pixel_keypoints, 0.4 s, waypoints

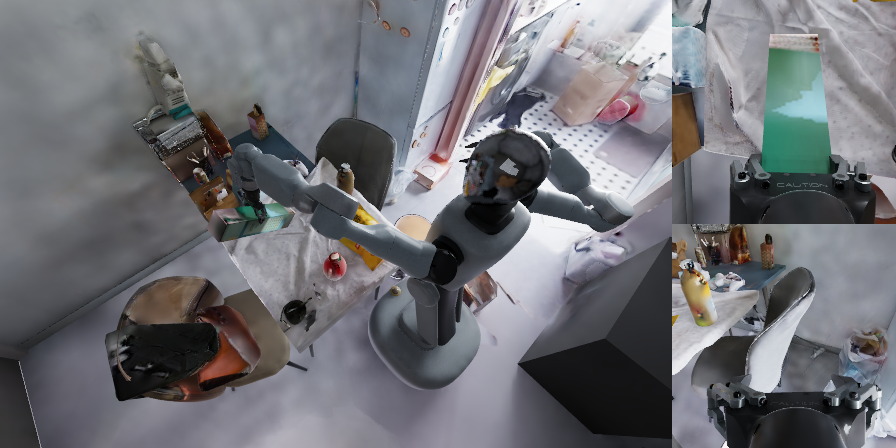R 583 -324 1380, -73 -1 69, 46 -75 48, 101. L -309 -24 1137, -15 57 81, 70 64 -32, 72. Camera 1201, 0 -54 -84

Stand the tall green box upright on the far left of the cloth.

L425465545422508516414495509
